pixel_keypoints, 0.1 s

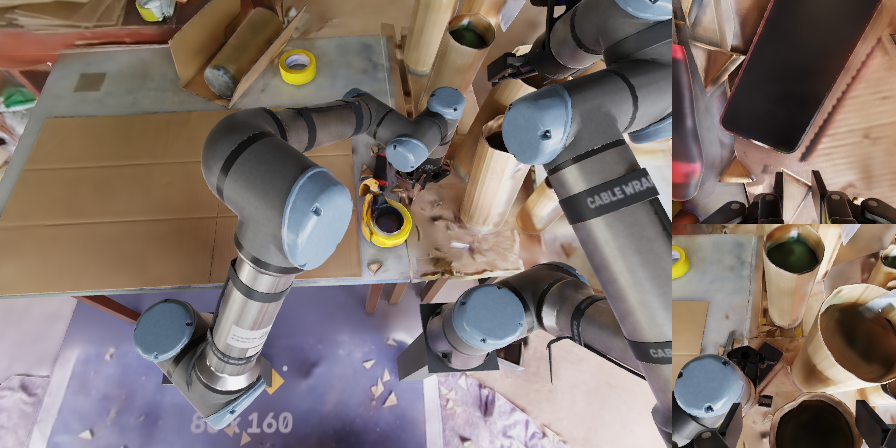R 332 -263 688, 0 -5 100, 100 -6 0, 88. L 231 -111 1052, 1 46 89, 99 11 -6, 25. Camera 928, -1 -45 -89

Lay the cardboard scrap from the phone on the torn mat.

R718247500 L593410496587449497580448496
